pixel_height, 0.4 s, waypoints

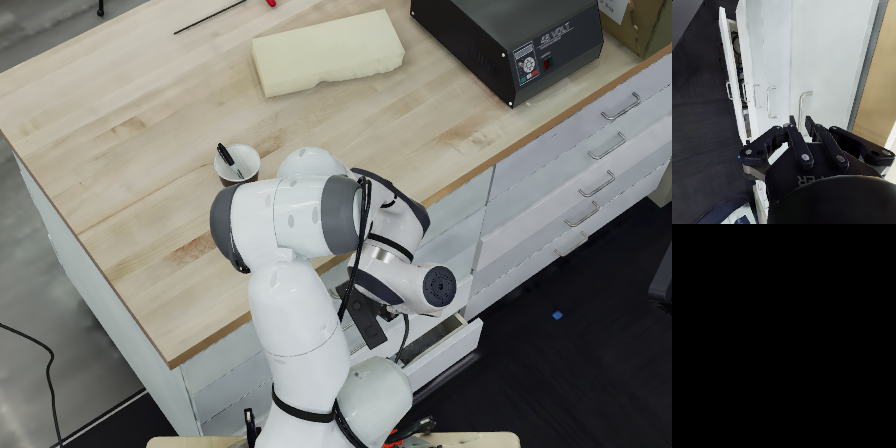R 50 1691 989, -35 82 45, -48 -57 66, 24. Camera 1777, 0 83 56, 100 0 0

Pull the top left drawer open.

R358288065501499498499
